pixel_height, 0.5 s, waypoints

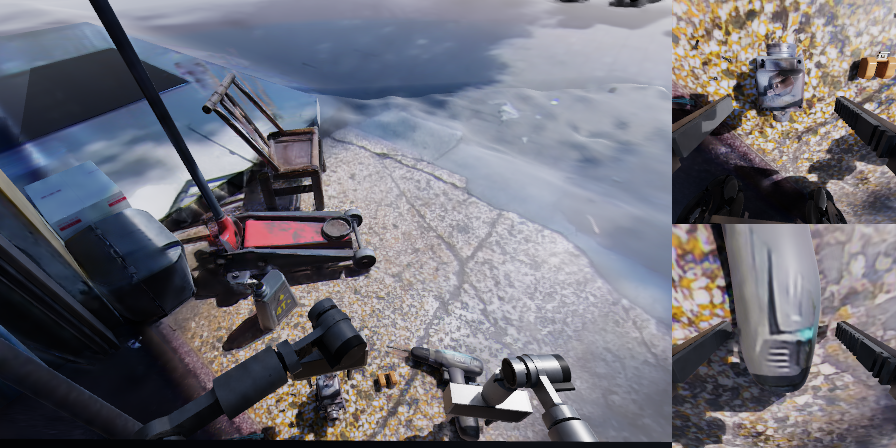R 312 914 225, 0 100 0, 99 0 -11, 86. L -30 792 279, 1 100 0, 98 0 19, 86. Base. Camera 941, -1 70 71, 100 2 0

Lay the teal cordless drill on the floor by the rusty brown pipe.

R468421023499500500499 L329376172500500500500 B500500500
